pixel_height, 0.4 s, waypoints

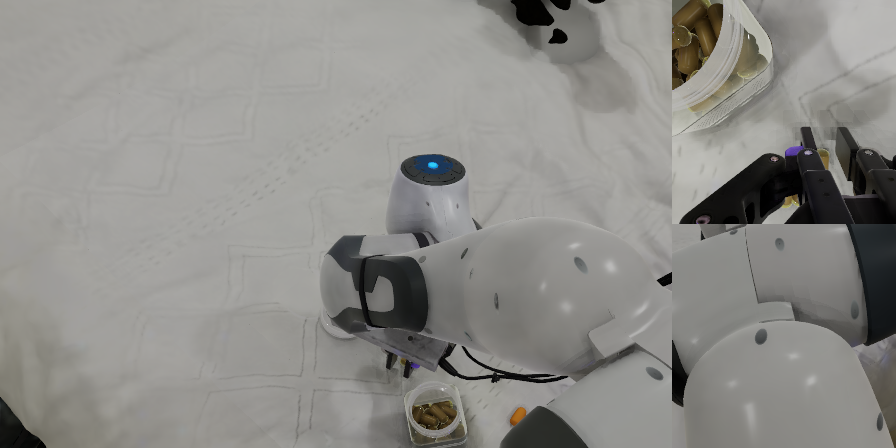R 88 982 527, -4 99 -14, -87 4 49, 21. Camera 1011, 0 79 61, 100 0 0

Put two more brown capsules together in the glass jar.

R401362022502502503501
